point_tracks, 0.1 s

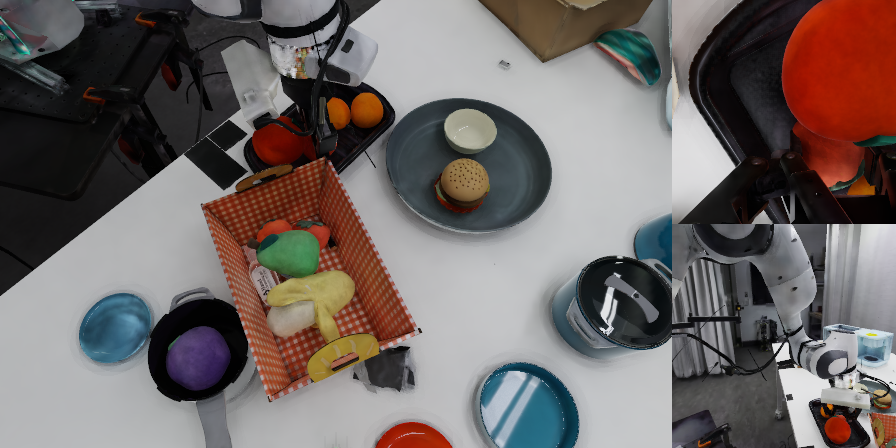R -30 -131 693, 5 49 87, -36 -81 47, 43. Camera 577, -2 -46 -89
0: (309.8, 85.6, 0.589)
1: (324.0, 157.1, 0.679)
2: (310.7, 128.9, 0.708)

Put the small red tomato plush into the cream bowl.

0: (310.2, 77.7, 0.580)
1: (319.7, 141.9, 0.679)
2: (314.8, 131.5, 0.690)
